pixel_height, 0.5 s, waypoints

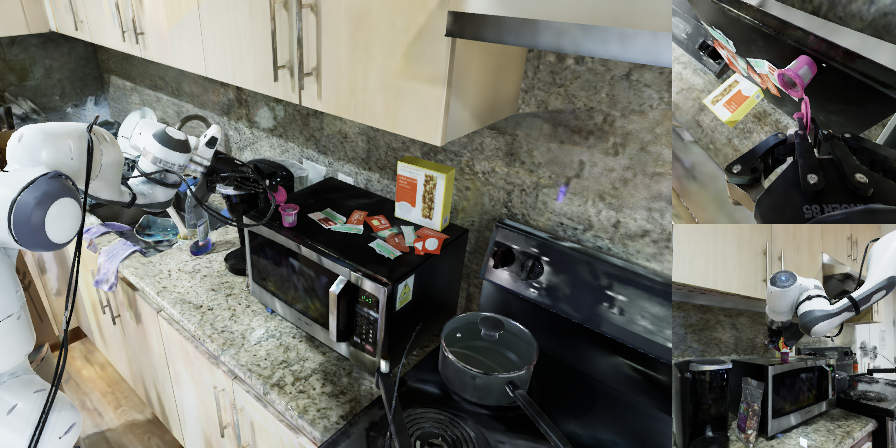R -161 552 1186, 86 49 17, -49 65 58, 10. Camera 925, 0 48 88, 100 0 0

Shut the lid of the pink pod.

R272188373501499501499
